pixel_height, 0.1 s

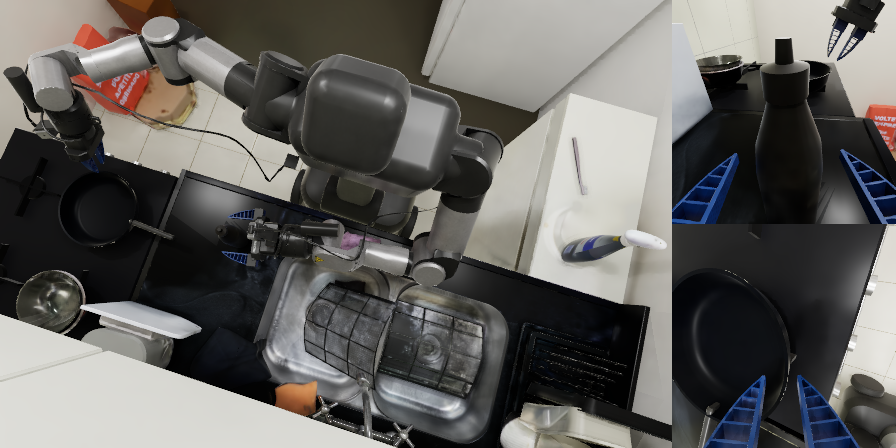R -661 1009 328, -19 91 -36, 10 38 92, 29. L -289 1020 131, -98 16 11, 12 0 99, 93. Camera 1099, 0 99 16, 100 0 0

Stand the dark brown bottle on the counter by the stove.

R100165090500500500501 L231235080500500500502
